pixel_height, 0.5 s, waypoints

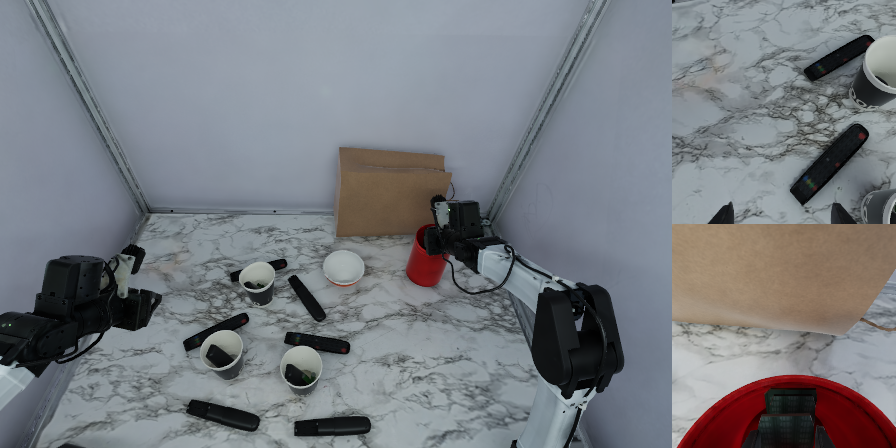R 278 707 625, -12 66 74, 99 -1 17, 26. L -369 628 377, 14 71 69, 98 0 -20, 50. Camera 853, 2 73 68, 100 -2 0

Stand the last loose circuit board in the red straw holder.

R435231165508500502497 L145297225500500500501
